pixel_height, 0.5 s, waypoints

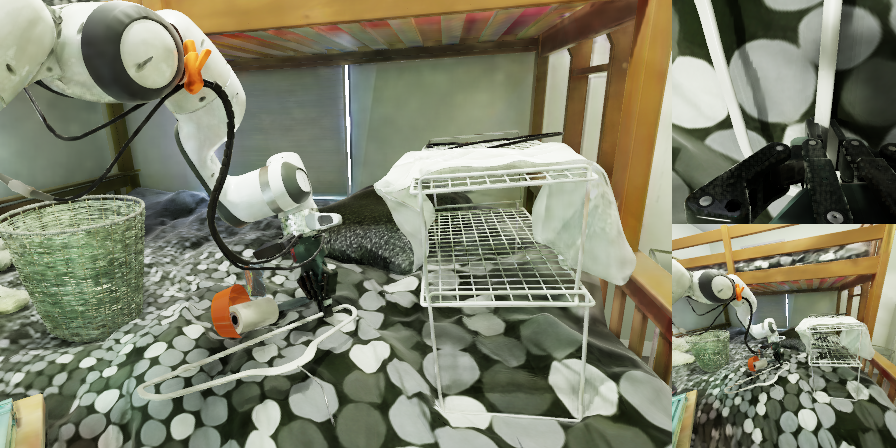R -43 435 807, 23 91 -34, -58 41 70, 11. Camera 492, -1 29 96, 100 5 0

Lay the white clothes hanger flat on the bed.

R327313051501499497489
